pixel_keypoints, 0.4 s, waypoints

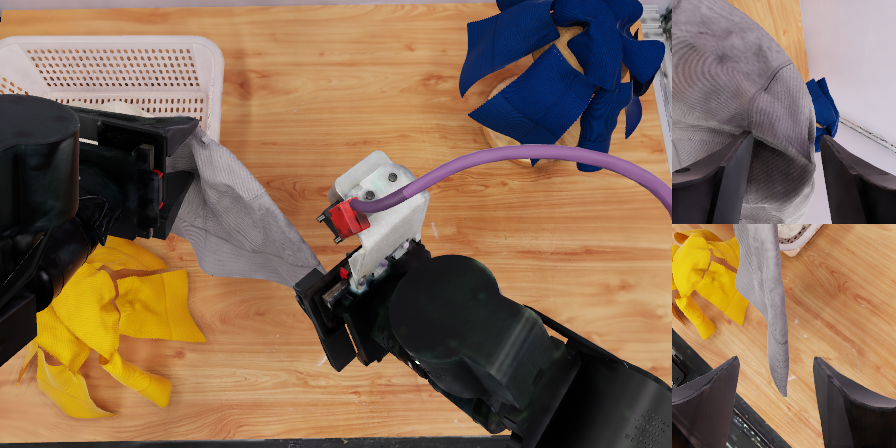R -5 47 483, -63 -41 66, 73 -59 34, 56. L -142 -64 498, 11 -54 83, 18 -81 -55, 51. Camera 823, 0 -28 -96

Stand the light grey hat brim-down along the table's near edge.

L287500507345351517343437500
